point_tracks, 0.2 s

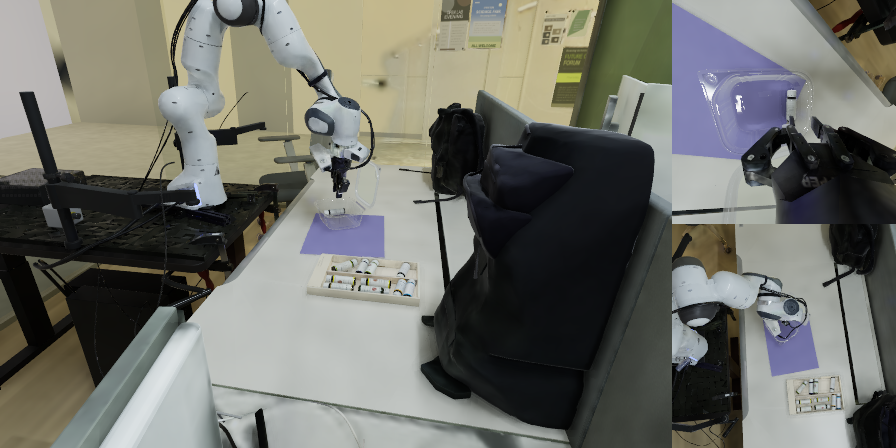R 5 -117 1415, -10 75 66, -31 -65 69, 31. Camera 570, 0 -91 -41
0: (341.1, 164.2, 1.337)
1: (339.6, 196.3, 1.398)
2: (335.2, 188.0, 1.433)

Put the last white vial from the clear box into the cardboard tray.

0: (340.8, 168.0, 1.344)
1: (339.3, 199.7, 1.405)
2: (334.9, 191.3, 1.440)
